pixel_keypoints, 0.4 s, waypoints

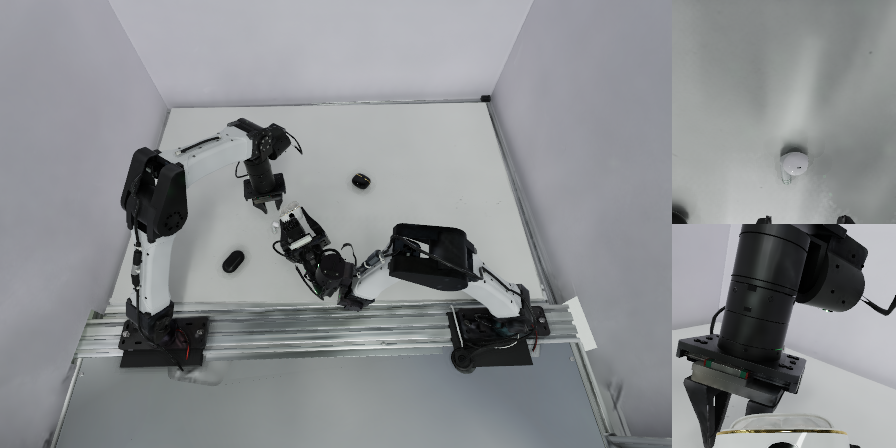R -99 -12 835, -45 -83 33, 88 -48 -1, 54. L -174 -44 952, 7 62 78, 98 -20 7, 30. Camera 876, -2 -49 -87

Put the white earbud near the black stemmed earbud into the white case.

R480558500447502500470483500 L429449541448491536428498534
